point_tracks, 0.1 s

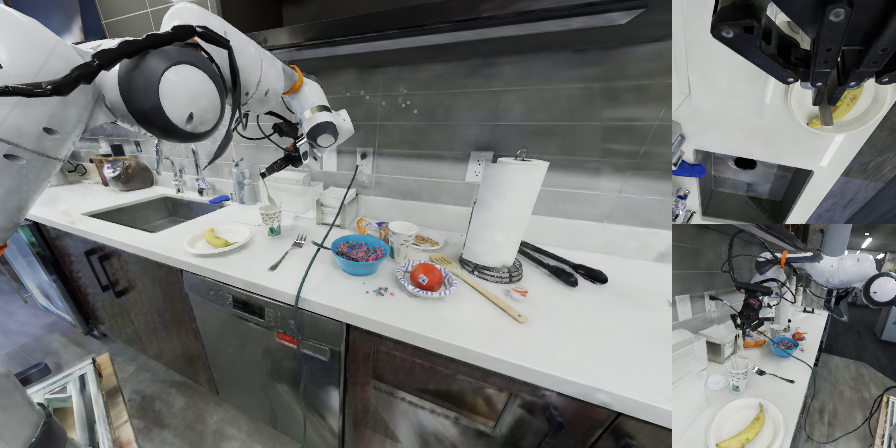R -250 -172 793, -85 40 33, -15 41 -90, 9. Camera 402, 1 -92 -40
0: (291.7, 157.5, 0.753)
1: (266.3, 173.8, 0.806)
2: (262.7, 175.6, 0.780)

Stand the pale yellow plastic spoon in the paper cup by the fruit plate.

0: (289.9, 152.6, 0.756)
1: (263.6, 168.0, 0.804)
2: (260.9, 169.0, 0.786)
